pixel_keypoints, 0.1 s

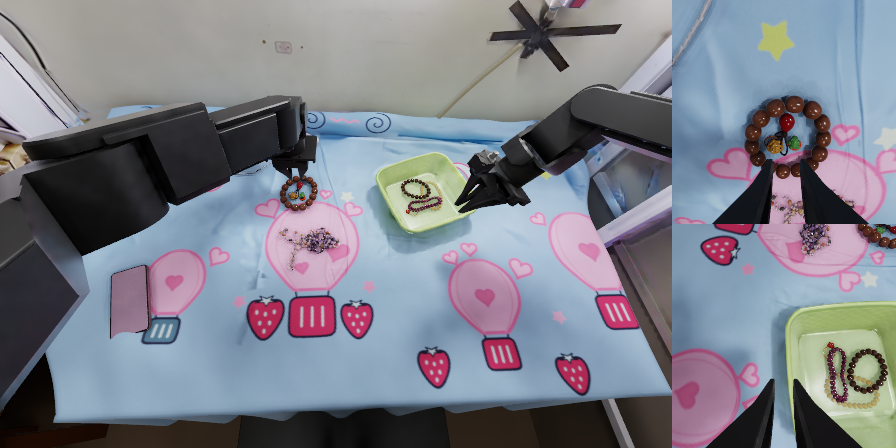R 239 -35 560, -57 53 63, -26 -84 47, 14. L -91 -112 679, 0 51 86, 100 3 -2, 21. Base. Camera 599, 0 -49 -87

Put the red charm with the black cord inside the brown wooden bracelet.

R688410500631485498621459503 L449365459468428465447428466 B500500500
